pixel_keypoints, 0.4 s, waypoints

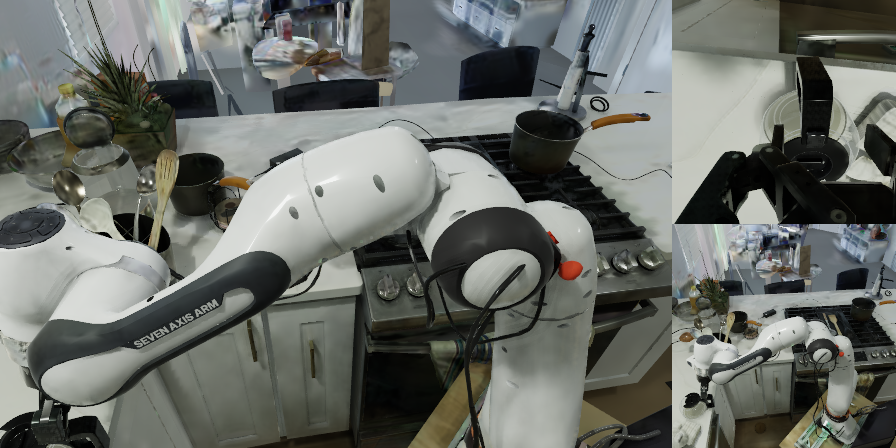R -393 275 625, -24 79 56, 26 61 -75, 63. Camera 756, 0 -76 -65

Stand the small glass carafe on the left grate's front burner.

R220711498237748498226824504
